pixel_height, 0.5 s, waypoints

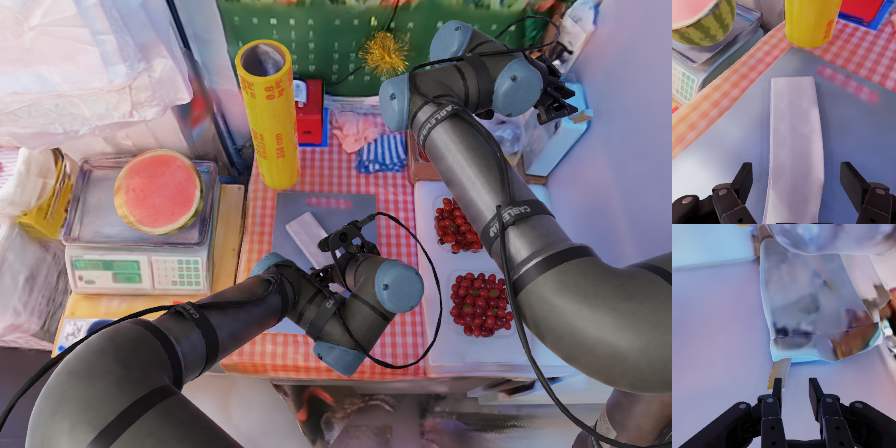R 459 699 594, 85 51 8, -1 -14 99, 30. L 13 931 358, -33 82 47, 82 0 57, 84. Camera 1147, 2 90 43, 100 -3 0

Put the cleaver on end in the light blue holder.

R517121476511509525509 L268255299500528500501
